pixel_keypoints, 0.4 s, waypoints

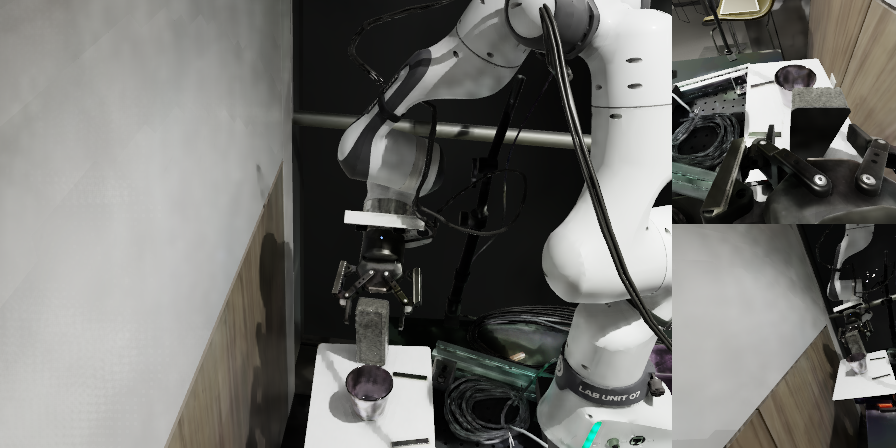R 63 172 1208, -14 92 -35, -98 -8 19, 88. Camera 976, 0 -81 -59

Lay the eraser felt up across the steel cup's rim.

R545551500557654504517648497
